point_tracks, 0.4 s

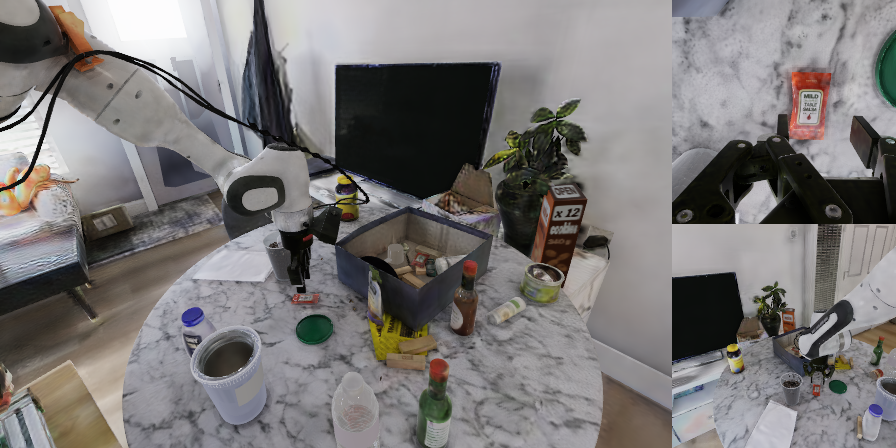R -81 146 820, 7 88 48, -11 48 -87, 51. Camera 572, -8 -88 -48
0: (297.7, 241.5, 0.763)
1: (306.4, 273.5, 0.851)
2: (300.8, 291.5, 0.789)

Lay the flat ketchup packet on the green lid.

0: (298.3, 242.5, 0.765)
1: (307.0, 274.2, 0.854)
2: (301.9, 292.4, 0.792)
